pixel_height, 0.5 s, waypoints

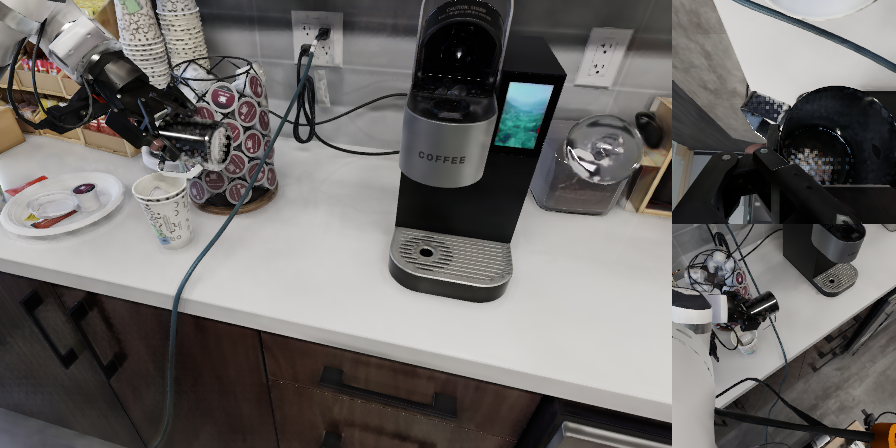R -229 288 589, 72 65 -25, 32 2 95, 70. Camera 490, 0 60 80, 100 0 0

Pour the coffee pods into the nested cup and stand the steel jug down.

R205141223530510566460
